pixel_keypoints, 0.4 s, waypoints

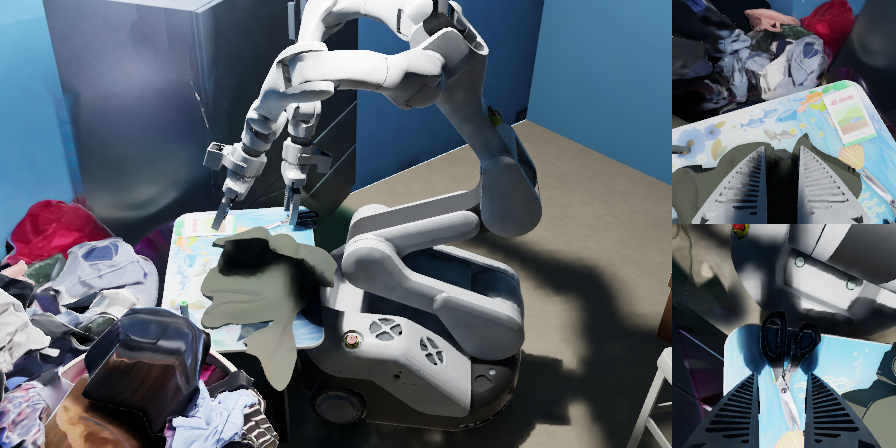R -134 -30 2225, -15 83 53, 24 55 -80, 63. L -301 -11 1971, -41 70 59, 22 -55 81, 42. Base. Camera 1263, 0 -83 -56

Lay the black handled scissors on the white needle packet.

R460436502452476504458502501 L400443500388485498381503502
